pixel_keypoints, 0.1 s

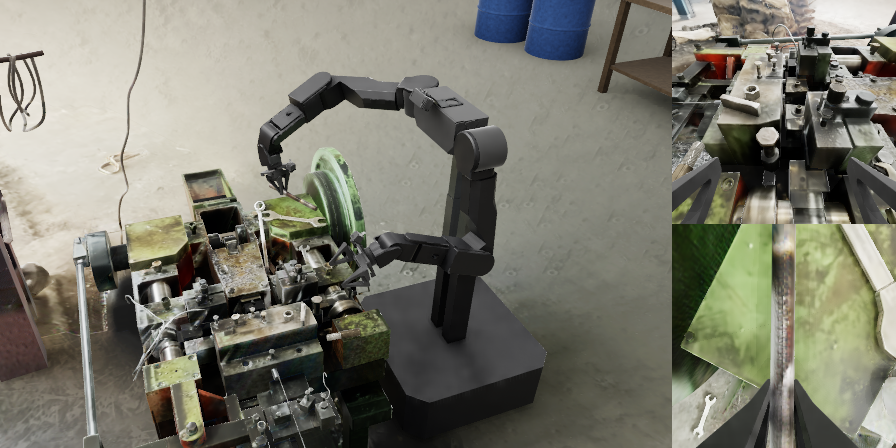R -194 -120 2161, 28 92 28, -68 39 -61, 16. L 9 142 1705, -88 47 -8, -36 -54 76, 100. Camera 1155, 0 -83 -56

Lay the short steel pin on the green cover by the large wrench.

R437411504450454503446458508 L539544500497556498510591502
